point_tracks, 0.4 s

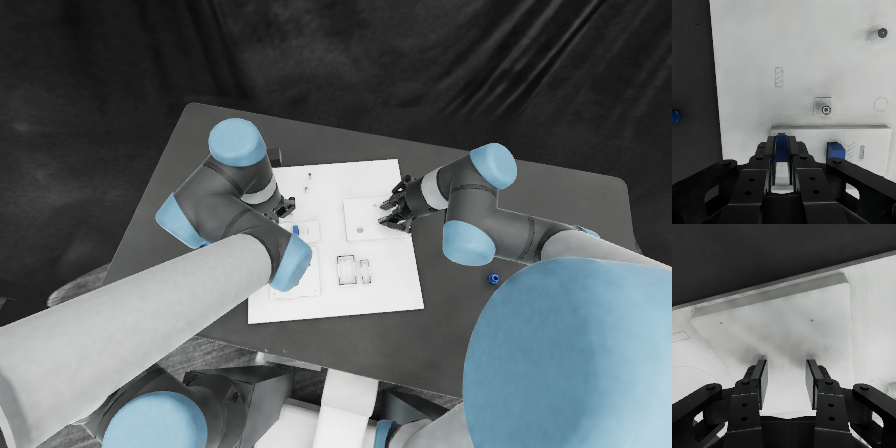R 117 -25 783, -49 24 84, -18 91 -37, 30. L -147 -11 757, 0 38 92, 100 -8 4, 9. Camera 758, 0 -37 -93
0: (422.8, 197.2, 0.682)
1: (387.7, 203.4, 0.792)
2: (385.0, 222.9, 0.773)
10: (259.9, 194.4, 0.646)
11: (277.3, 218.5, 0.757)
12: (264.3, 219.6, 0.756)

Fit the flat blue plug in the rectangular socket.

0: (422.8, 197.1, 0.682)
1: (387.7, 203.4, 0.792)
2: (385.1, 222.9, 0.773)
10: (267.6, 203.6, 0.644)
11: (282.1, 226.4, 0.755)
12: (273.0, 227.2, 0.754)
